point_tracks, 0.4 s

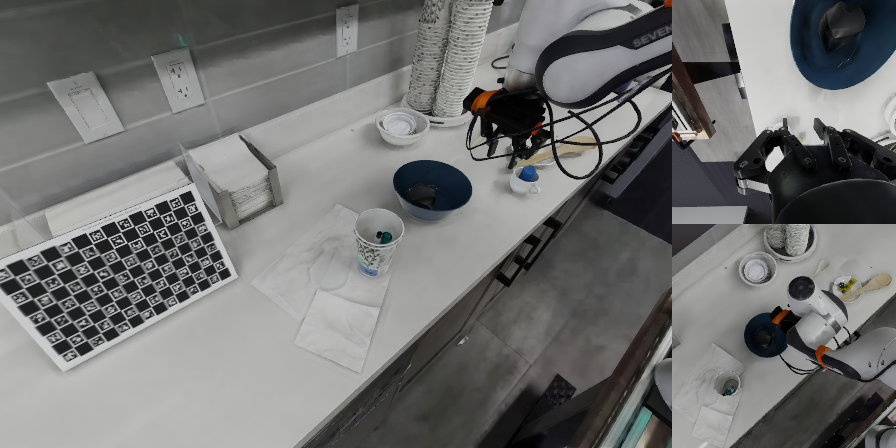R 368 -147 743, 12 61 78, -60 -58 55, 51. Camera 567, 0 -67 -74
0: (518.5, 110.2, 0.648)
1: (516.5, 165.3, 0.723)
2: (488.6, 150.2, 0.762)

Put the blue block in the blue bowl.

0: (543.5, 110.6, 0.656)
1: (538.2, 163.1, 0.735)
2: (511.2, 149.2, 0.770)
